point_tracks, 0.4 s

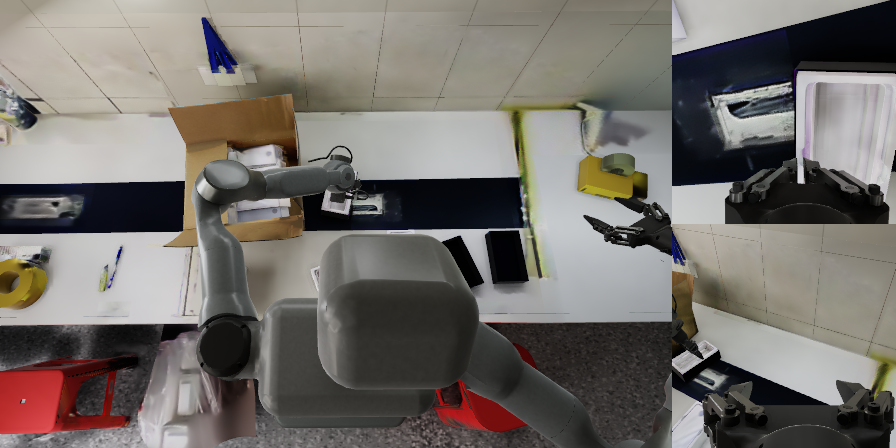R 592 -36 840, -38 -48 79, 88 -45 15, 89. L 56 -125 1348, 20 7 98, -97 -14 20, 9. Camera 1291, 0 -33 -94
0: (658.6, 235.2, 0.745)
1: (582.5, 219.1, 0.832)
2: (620.3, 197.2, 0.848)
10: (346.0, 183.1, 1.231)
11: (347.8, 188.6, 1.351)
12: (355.6, 189.6, 1.346)

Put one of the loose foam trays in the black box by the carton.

10: (346.1, 182.9, 1.232)
11: (345.8, 188.1, 1.354)
12: (357.7, 189.6, 1.345)
